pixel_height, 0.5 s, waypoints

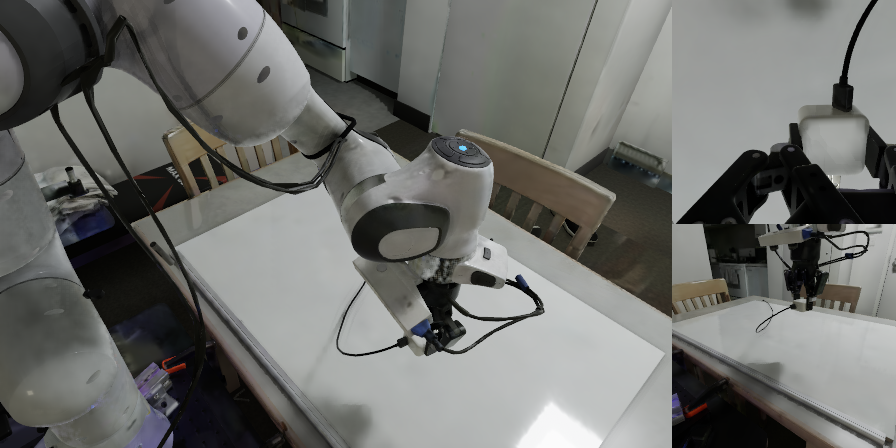R 137 628 438, -1 100 -2, -45 2 89, 46. Camera 793, 0 66 75, 100 0 0

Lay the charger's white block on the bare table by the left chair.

R316260197503427500459
